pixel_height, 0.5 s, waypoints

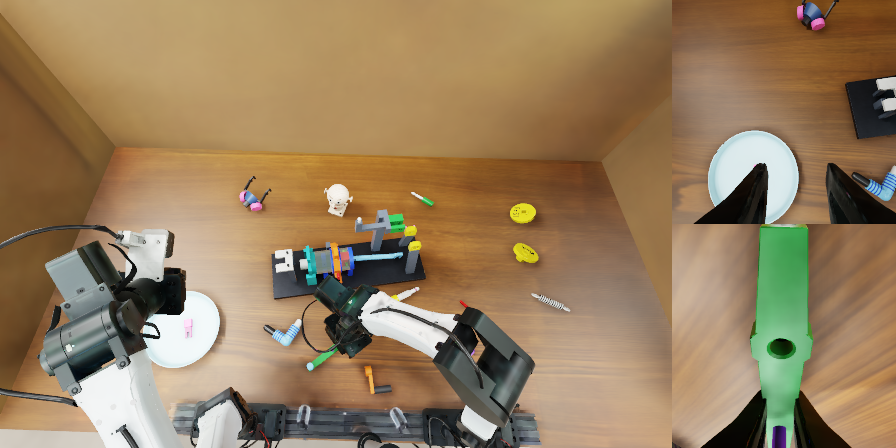R 9 877 156, -21 96 -15, 59 0 -81, 16. L -292 583 219, -4 77 63, 100 4 0, 34. Camera 895, 0 87 49, 100 0 0

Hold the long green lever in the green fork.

R338333094513492507485 L185271307498512495500
